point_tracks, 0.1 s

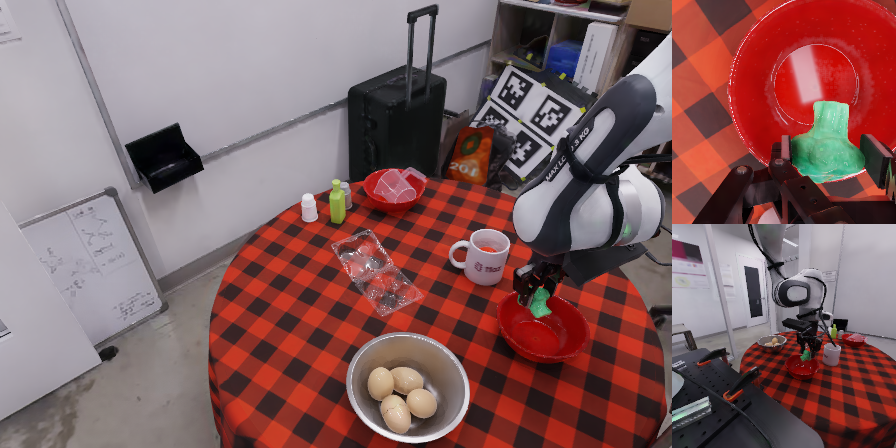R 375 135 848, 5 78 63, -90 30 -31, 55. Camera 750, -4 -77 -63
0: (552.9, 248.5, 0.772)
1: (551.7, 289.1, 0.860)
2: (521.0, 303.3, 0.837)

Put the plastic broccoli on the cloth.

0: (555.6, 245.8, 0.764)
1: (545.9, 291.0, 0.845)
2: (531.5, 297.5, 0.834)
